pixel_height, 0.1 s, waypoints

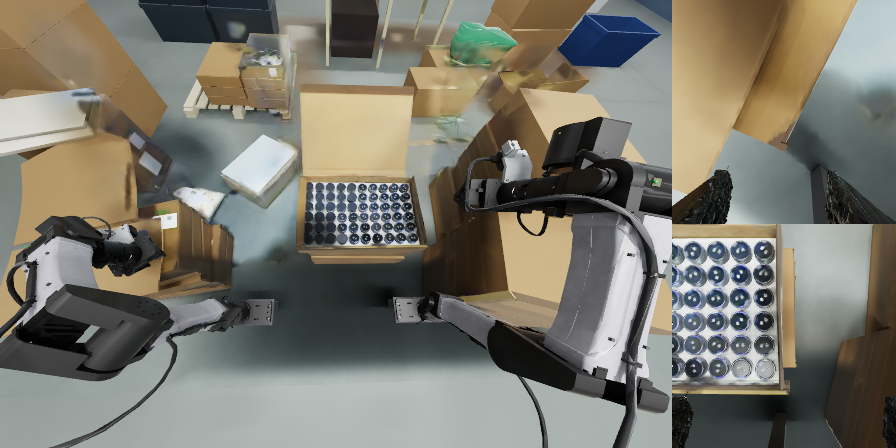R 348 418 221, -4 90 43, 100 4 1, 94. L -563 603 101, -16 98 7, 74 8 66, 48. Camera 752, 1 94 34, 100 -1 0

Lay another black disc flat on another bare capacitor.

R476197335 L137262149500495501505
